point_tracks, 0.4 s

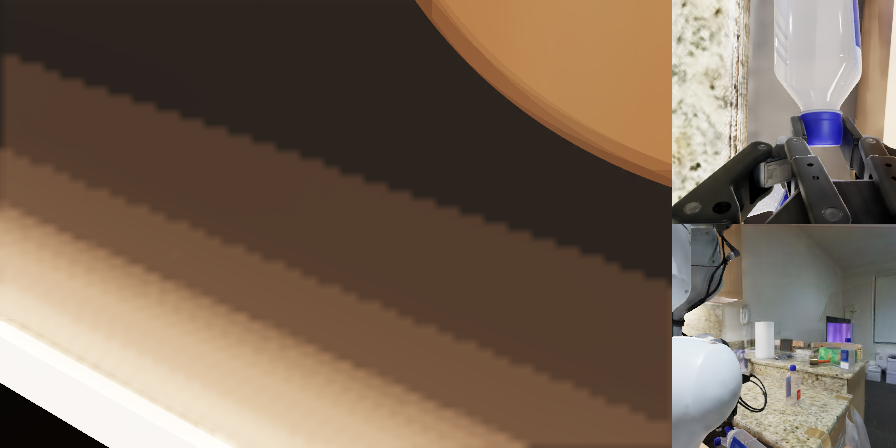R 76 135 1016, 8 57 82, 88 35 -32, 30. Camera 741, 0 -78 -63
0: (390.3, 279.2, 0.918)
1: (375.3, 316.9, 1.024)
2: (409.0, 331.4, 1.008)

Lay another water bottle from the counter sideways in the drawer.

0: (389.8, 309.8, 0.941)
1: (384.3, 349.4, 1.041)
2: (398.8, 352.3, 1.037)
